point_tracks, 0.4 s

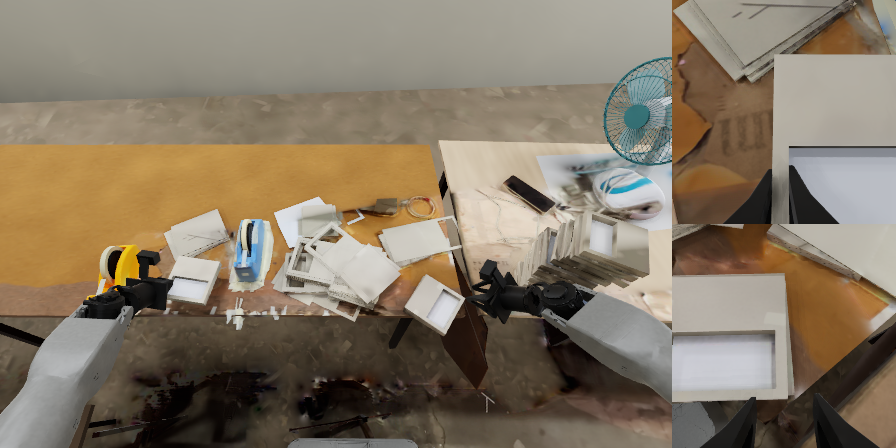R 351 178 845, -51 9 85, 62 -65 44, 35. L -445 159 879, 10 -10 99, 99 13 -9, 9. Base. Head 0 56. Camera 887, 0 -56 -83
0: (520.5, 299.0, 0.743)
1: (469.1, 302.2, 0.833)
2: (478.5, 286.2, 0.857)
10: (136.4, 298.4, 0.760)
11: (173.2, 284.7, 0.878)
12: (162.8, 283.1, 0.880)
base: (0.000, 0.000, 0.000)
head: (0.000, 0.980)

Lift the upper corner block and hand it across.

0: (517.9, 298.4, 0.749)
1: (467.2, 301.8, 0.839)
2: (476.6, 285.6, 0.863)
10: (138.5, 299.5, 0.772)
11: (172.9, 285.5, 0.890)
12: (165.8, 284.4, 0.891)
